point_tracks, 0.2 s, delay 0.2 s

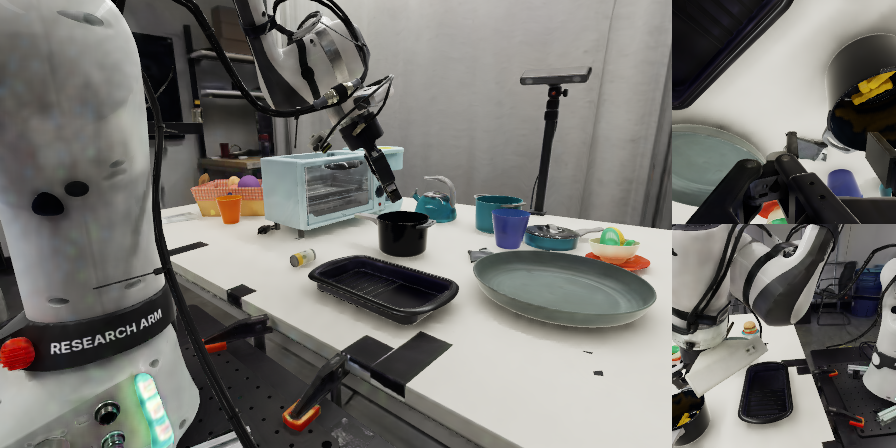R 115 -59 750, 47 85 22, -1 -24 97, 54. Camera 286, -4 -97 -26
0: (366.1, 140.8, 0.724)
1: (396.1, 197.8, 0.714)
2: (390.3, 191.6, 0.786)

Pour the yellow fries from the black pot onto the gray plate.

0: (367.8, 147.2, 0.741)
1: (398.5, 202.0, 0.727)
2: (395.7, 195.1, 0.799)
